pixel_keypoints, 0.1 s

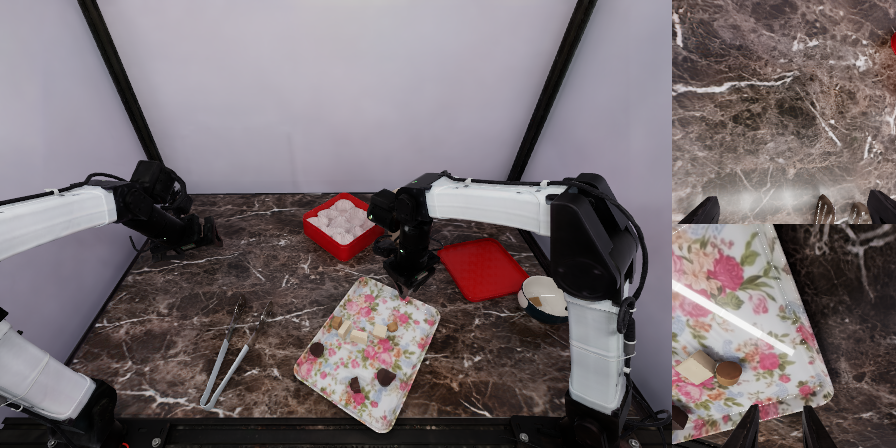R 157 144 702, 5 79 61, 82 -38 42, 30. L -313 56 738, 23 40 89, 95 -30 -11, 95. Camera 652, -1 -76 -65

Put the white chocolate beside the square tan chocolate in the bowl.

R544556473534628469551602488 L328505500
